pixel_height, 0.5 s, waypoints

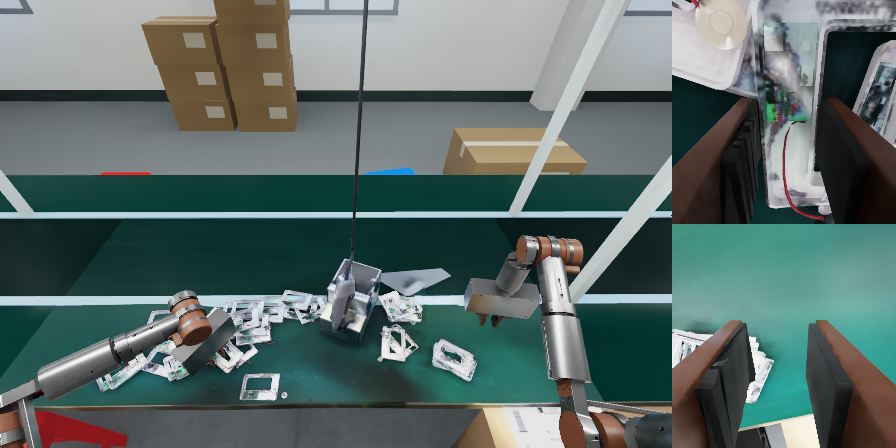R 400 737 464, 8 99 7, 98 -6 -18, 23. L -321 844 413, -2 100 8, 57 -5 82, 24. Base. Camera 865, 0 66 75, 100 0 0

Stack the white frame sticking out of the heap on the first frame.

R488319128500500500499 L217358026500500499496 B500500500
